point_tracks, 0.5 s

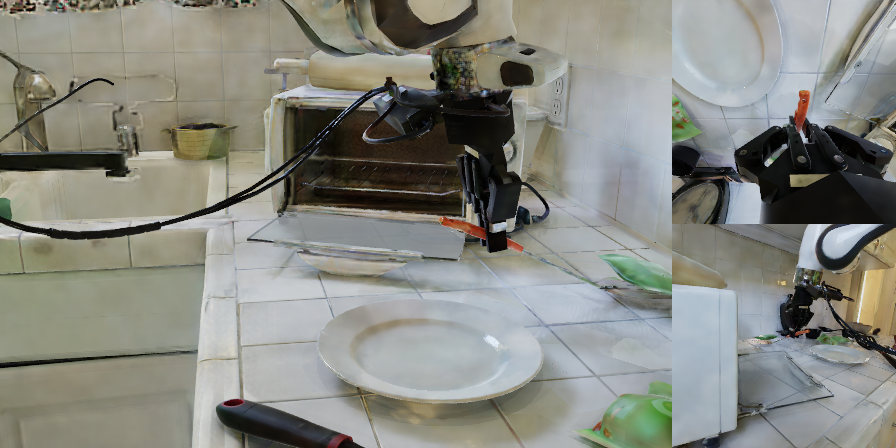R 175 15 804, 16 93 32, -15 -30 94, 16. Camera 330, 0 -96 -29
0: (482.3, 132.2, 0.766)
1: (498.3, 242.2, 0.787)
2: (486.7, 232.1, 0.821)

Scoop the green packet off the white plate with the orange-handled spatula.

0: (483.6, 134.4, 0.768)
1: (496.5, 241.8, 0.797)
2: (490.0, 236.1, 0.816)
